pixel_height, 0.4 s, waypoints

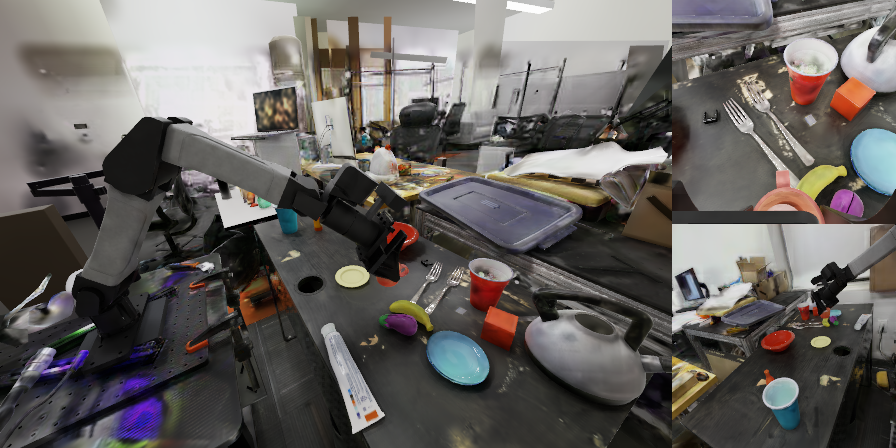R 89 316 418, 77 64 8, 10 0 -99, 57. Camera 419, -4 42 90, 100 9 0

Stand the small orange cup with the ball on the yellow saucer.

R357247110500479499495
